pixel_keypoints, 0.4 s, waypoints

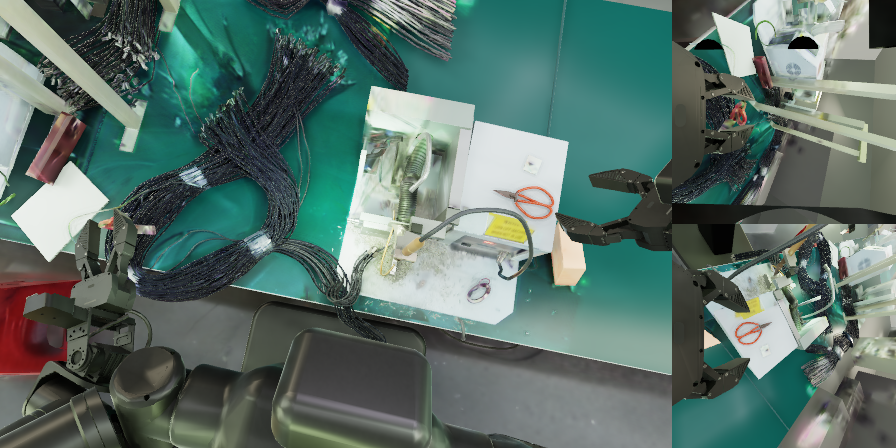R 415 -44 760, -43 -25 87, 70 -70 14, 90. L -413 -5 781, -22 -85 48, 93 -33 -18, 51. Camera 992, 0 -20 -98

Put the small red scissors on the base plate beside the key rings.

R806486500716493501753433500 L331567566367483562342483567
